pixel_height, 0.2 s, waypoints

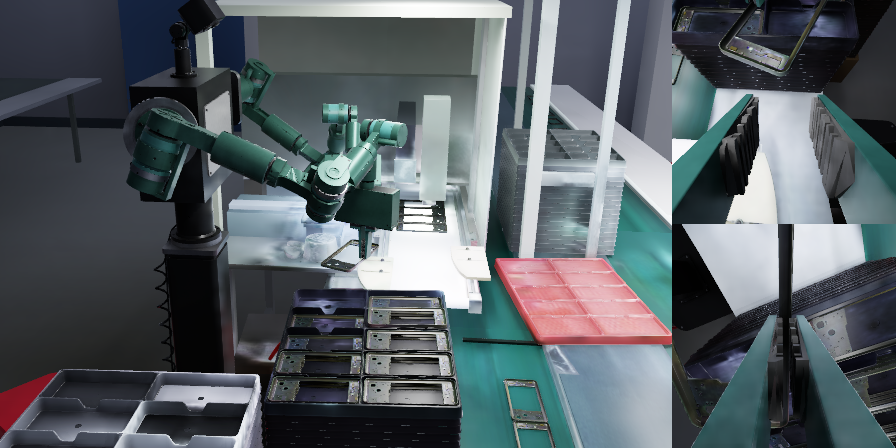R 69 654 1594, -1 100 0, 89 1 -46, 5. L 43 617 1761, -2 75 -66, -100 1 4, 30. Camera 961, 0 34 94, 100 0 0

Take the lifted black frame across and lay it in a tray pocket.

R357259301500528502495 L360210337497471500499
